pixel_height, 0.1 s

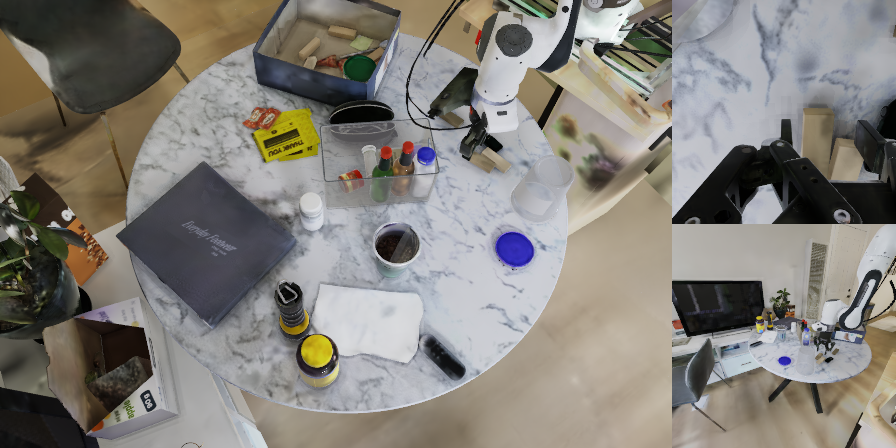R 334 1059 740, 0 100 -2, 62 2 78, 53. Camera 1094, 0 89 45, 100 0 0

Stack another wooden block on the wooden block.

R472149032503500499499
